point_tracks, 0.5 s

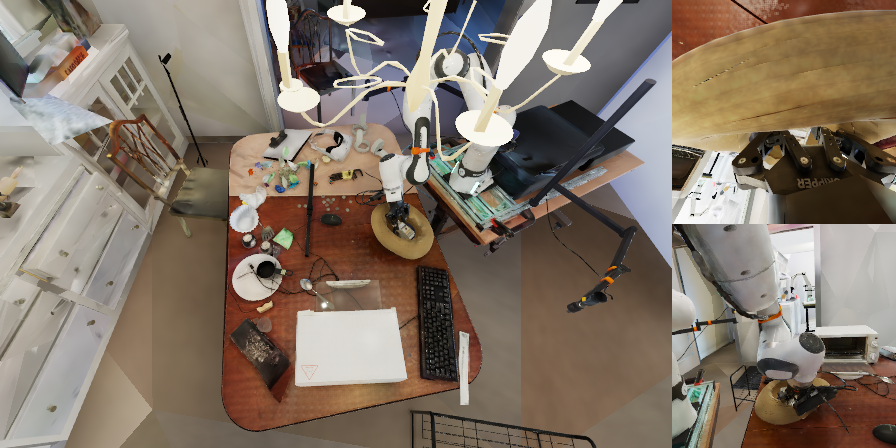R 309 8 1343, 26 85 45, 80 -45 40, 44. Camera 1195, 0 -55 -84
0: (396.3, 203.5, 1.288)
1: (395.5, 228.8, 1.330)
2: (405.0, 222.7, 1.356)

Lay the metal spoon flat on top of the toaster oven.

0: (396.7, 203.1, 1.286)
1: (399.0, 226.4, 1.337)
2: (402.4, 224.1, 1.346)
